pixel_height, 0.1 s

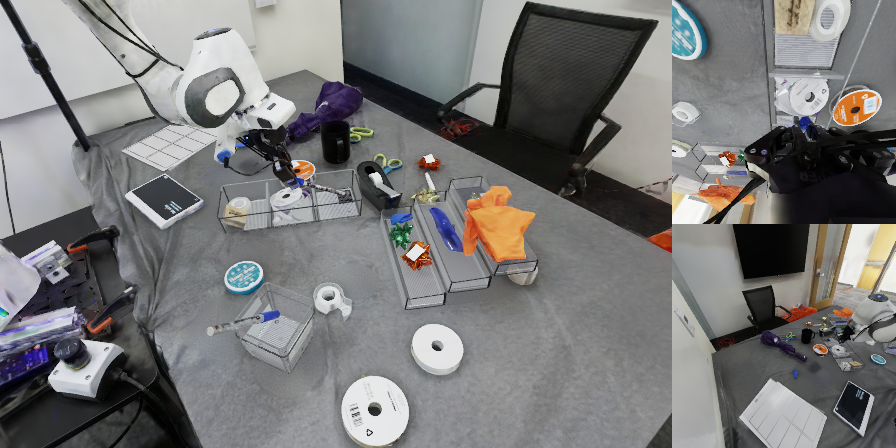R -130 523 726, 28 96 4, -13 0 99, 17. Camera 611, -4 67 74, 100 6 0

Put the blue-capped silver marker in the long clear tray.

R298185072499500499483
